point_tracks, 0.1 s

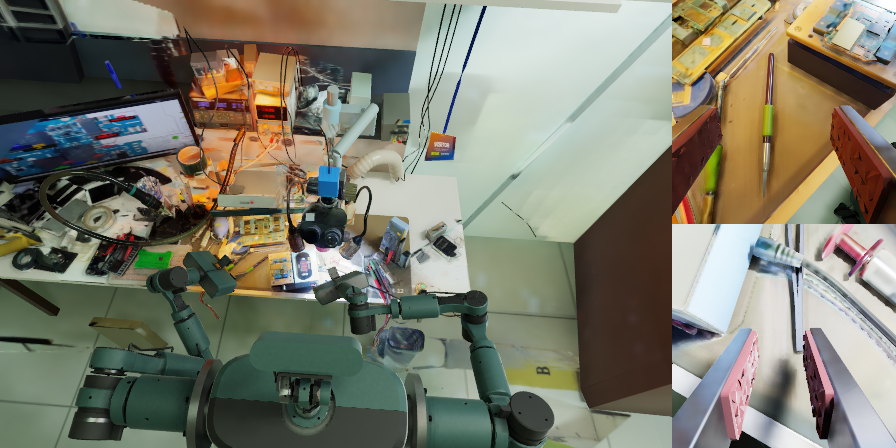R -14 185 1330, -25 -2 97, 91 -33 23, 20. L -308 136 1279, 51 -5 86, 68 63 -37, 50. Camera 1261, 2 -53 -85
0: (341.6, 287.5, 1.214)
1: (326.0, 283.7, 1.325)
2: (337.3, 279.1, 1.334)
10: (206.1, 273.8, 1.176)
11: (243.2, 275.7, 1.266)
12: (229.7, 260.5, 1.292)

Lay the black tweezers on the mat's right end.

0: (341.7, 287.3, 1.215)
1: (326.2, 283.4, 1.327)
2: (337.5, 278.9, 1.336)
10: (206.1, 273.8, 1.176)
11: (243.1, 275.6, 1.266)
12: (229.7, 260.6, 1.292)
